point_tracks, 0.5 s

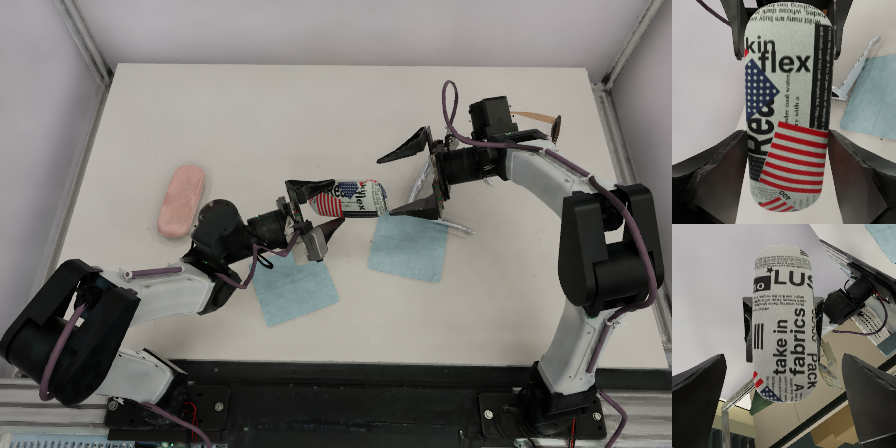R 91 -65 907, -94 16 32, 25 92 30, 85. L -3 -33 891, 93 -32 19, 25 92 29, 58. Camera 938, -1 -49 -87
0: (464.0, 170.9, 0.869)
1: (383.5, 154.1, 0.891)
2: (397.9, 214.0, 0.922)
10: (263.9, 227.1, 0.868)
11: (340.4, 225.9, 0.902)
12: (328.1, 180.9, 0.879)

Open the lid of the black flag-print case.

0: (443.0, 176.7, 0.876)
1: (363.8, 158.9, 0.898)
2: (378.1, 218.1, 0.930)
10: (263.7, 226.9, 0.867)
11: (339.5, 222.6, 0.899)
12: (328.8, 183.7, 0.879)
